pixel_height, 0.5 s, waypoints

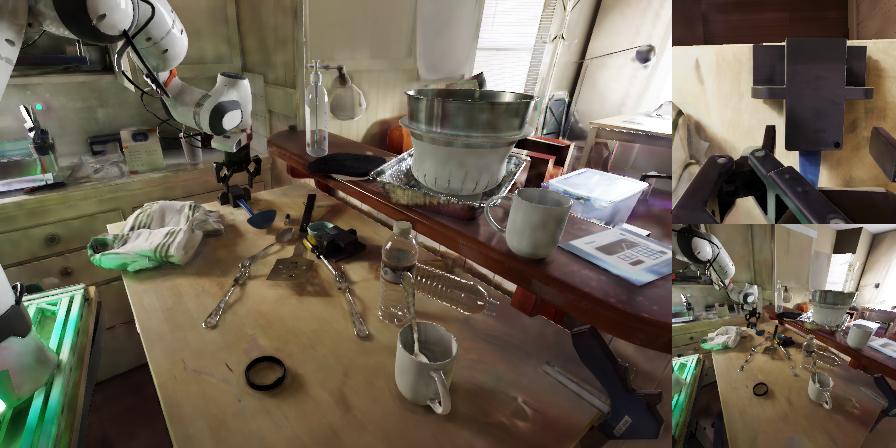R -298 413 1060, -12 97 23, 85 -1 53, 67. Camera 474, 1 45 89, 100 -1 0

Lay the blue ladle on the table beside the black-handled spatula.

R237172117500500502501
